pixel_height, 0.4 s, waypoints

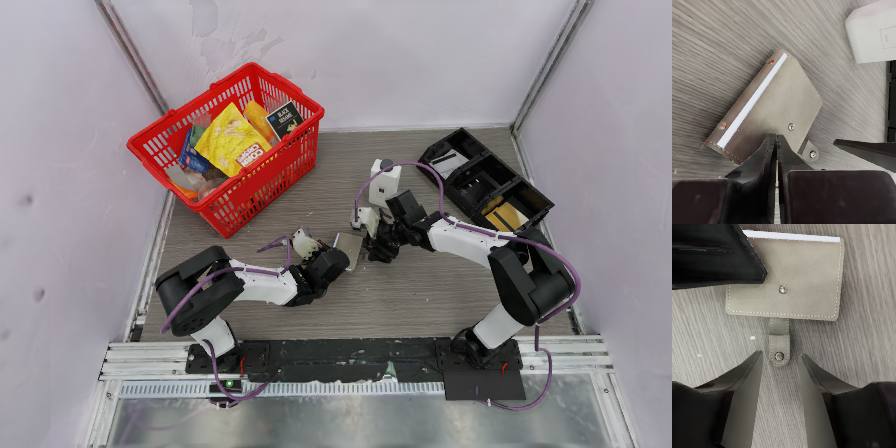R 69 899 436, -66 73 15, 23 0 97, 32. L -16 913 431, 17 56 81, 65 -68 33, 0. Camera 952, -3 86 50, 100 3 0

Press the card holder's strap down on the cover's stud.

R373255032500503498501 L341255038500500500500
